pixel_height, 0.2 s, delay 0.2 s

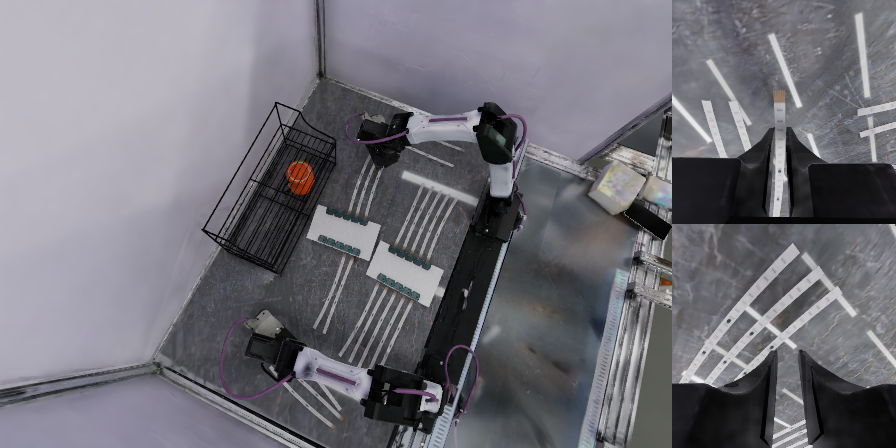R 156 1090 561, -9 95 30, 92 -3 38, 19. L -123 1097 -23, -20 96 19, 70 1 72, 8. Camera 1142, 1 95 31, 100 -1 0

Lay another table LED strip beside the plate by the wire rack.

R386155045500467503504 L299326056505531502492
